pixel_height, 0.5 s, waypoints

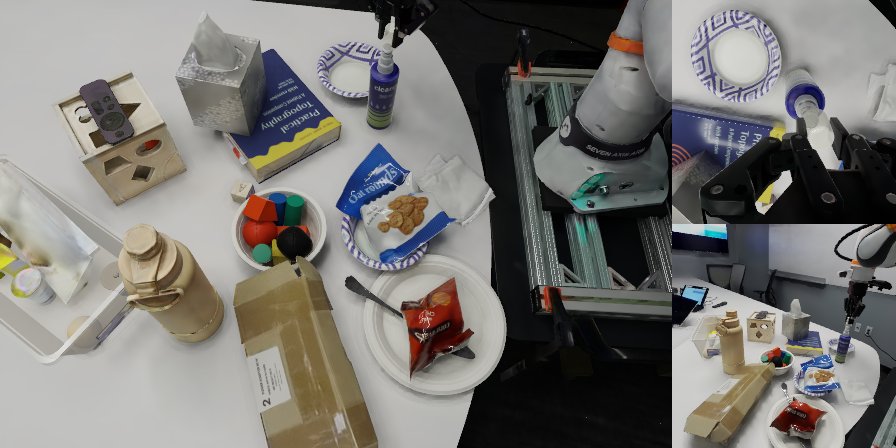R 91 559 629, -1 100 0, 72 1 -70, 26. Camera 776, 0 89 46, 100 -1 0

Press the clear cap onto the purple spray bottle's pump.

R388046192500499499474
